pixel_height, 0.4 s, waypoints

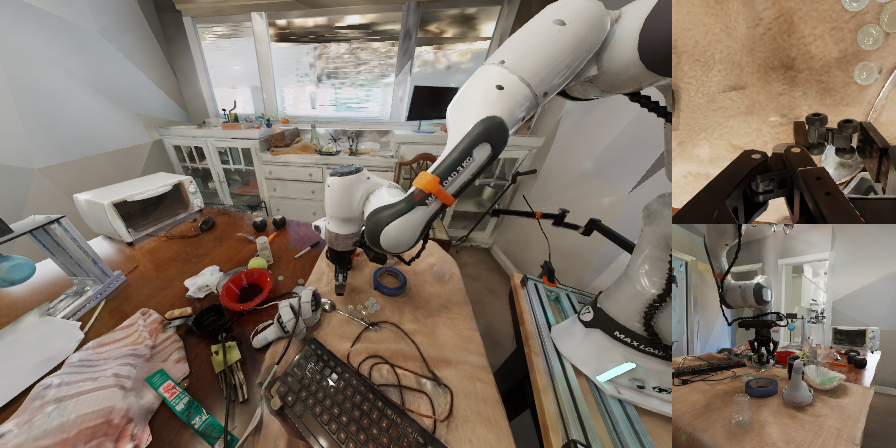R 13 454 395, -2 100 2, -6 2 -100, 34. Camera 518, 0 52 85, 100 0 0

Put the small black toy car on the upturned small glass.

R376267120498497497466
